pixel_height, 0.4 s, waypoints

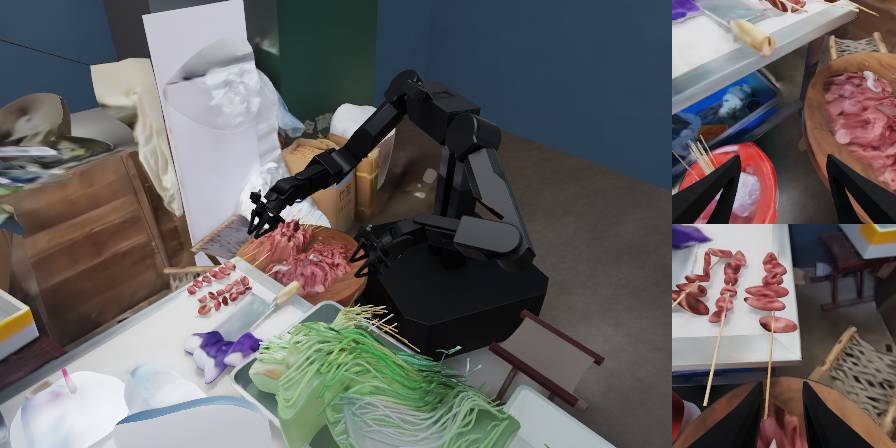R -255 897 1259, -58 58 -57, -71 -1 71, 30. L 58 926 1131, -80 58 -15, -17 1 99, 67. Camera 1116, 0 56 83, 100 0 0

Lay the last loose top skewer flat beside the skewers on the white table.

R258216243499496500512 L356267190500500500501
